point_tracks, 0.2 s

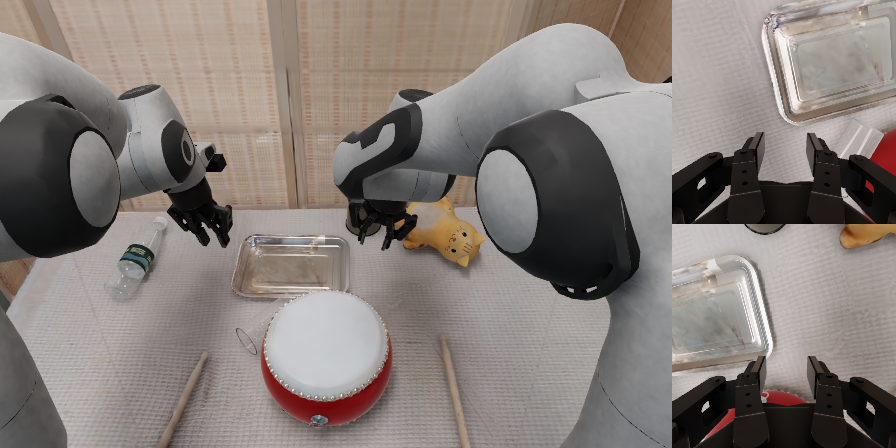R 79 31 930, -16 69 71, 96 28 -7, 38. L -252 29 936, 18 73 66, 95 5 -31, 38. Camera 834, -1 -72 -69
0: (388.5, 196.0, 0.846)
1: (361.0, 235.0, 0.932)
2: (388.2, 243.1, 0.929)
10: (190.5, 193.3, 0.857)
11: (225.7, 239.1, 0.927)
12: (201.3, 237.4, 0.945)

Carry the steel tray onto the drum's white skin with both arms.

0: (378.6, 195.2, 0.886)
1: (351.4, 234.2, 0.968)
2: (377.8, 240.2, 0.969)
10: (198.3, 192.7, 0.896)
11: (233.5, 234.9, 0.969)
12: (209.1, 236.4, 0.982)
